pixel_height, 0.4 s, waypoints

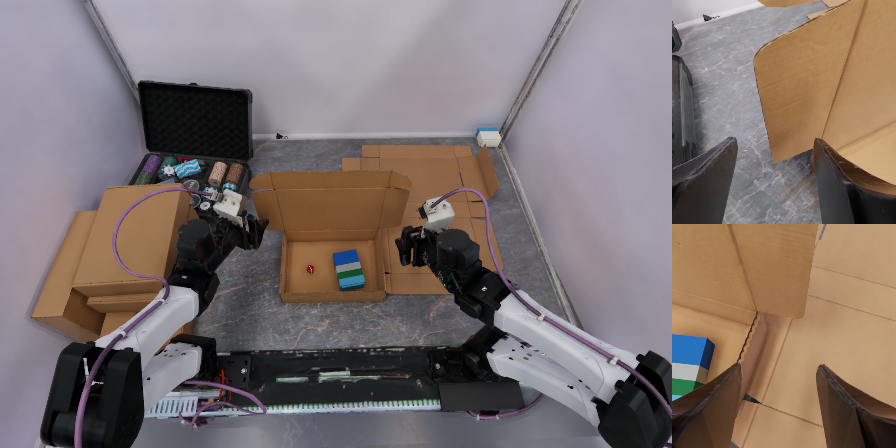R 182 713 427, -31 35 88, 95 2 32, 56. L -187 704 476, 42 16 90, 91 1 -42, 55. Camera 866, 1 84 54, 100 -1 0

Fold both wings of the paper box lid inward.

R409223163519482504499 L254217161500500500501
